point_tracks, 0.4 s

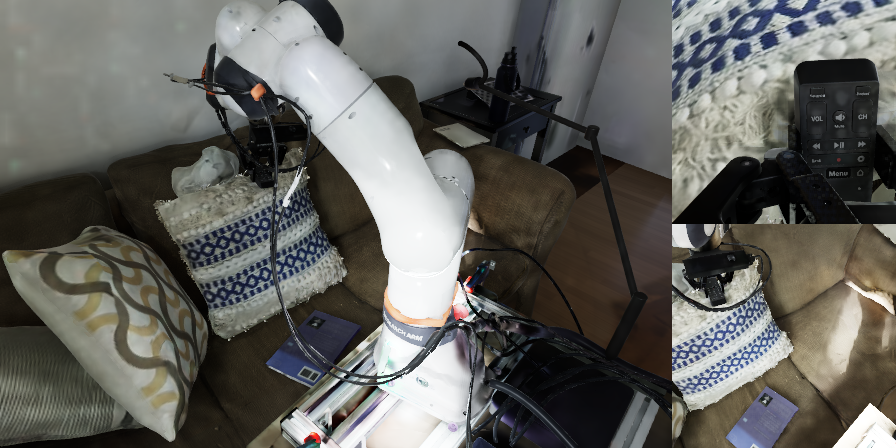R -210 -134 1310, -12 83 54, -87 17 -46, 46. Camera 1158, 0 -82 -57
0: (263.0, 136.6, 1.245)
1: (272.3, 175.0, 1.325)
2: (250.1, 177.9, 1.295)

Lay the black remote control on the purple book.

0: (261.6, 125.4, 1.220)
1: (264.4, 166.1, 1.290)
2: (255.6, 167.2, 1.278)
